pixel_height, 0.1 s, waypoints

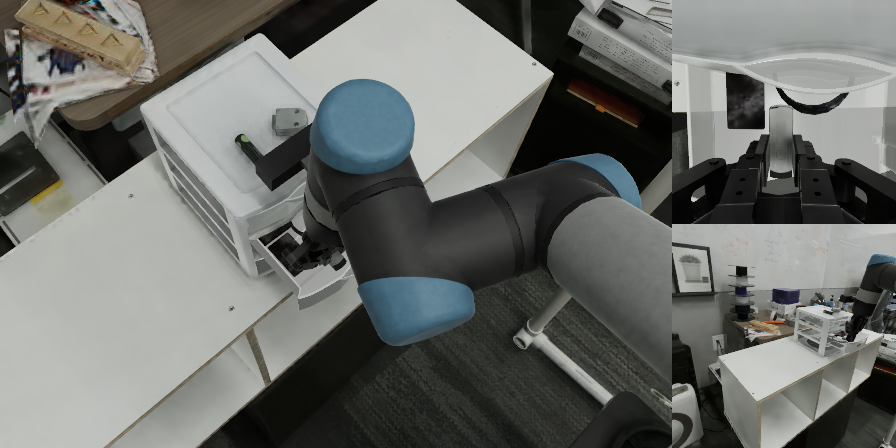R -2 681 313, -9 99 10, 76 0 65, 16. Camera 785, 1 89 45, 100 -1 0

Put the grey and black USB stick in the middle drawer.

R329254092500500500484
